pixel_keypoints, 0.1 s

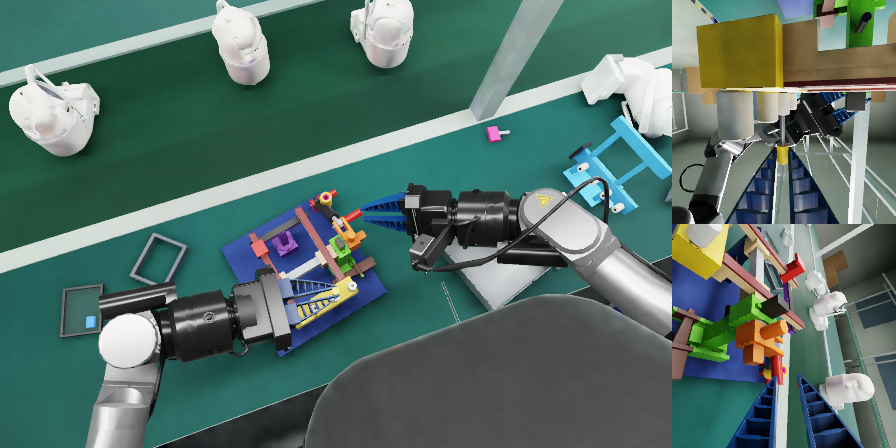R 58 -19 796, -91 -3 42, -28 -71 -65, 19. L -9 105 691, 92 -16 35, -28 -90 33, 10. Camera 878, 0 -33 -94

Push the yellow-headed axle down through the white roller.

R602486500536494498531473502 L416630504492594502496613506
